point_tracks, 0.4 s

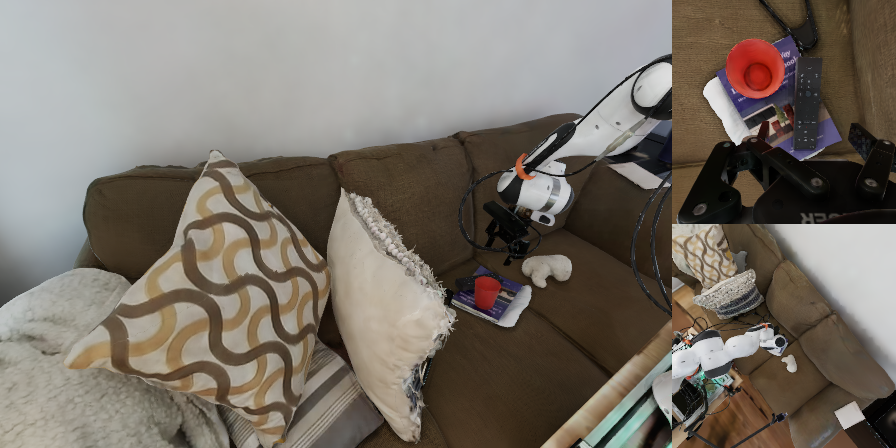R 524 106 1165, -24 83 50, -32 -55 77, 88. Camera 884, 4 -82 -58
0: (513.9, 226.0, 1.105)
1: (507.6, 267.1, 1.123)
2: (485.4, 246.5, 1.206)

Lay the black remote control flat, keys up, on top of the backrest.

0: (510.2, 225.7, 1.119)
1: (503.7, 266.3, 1.138)
2: (481.9, 245.9, 1.221)
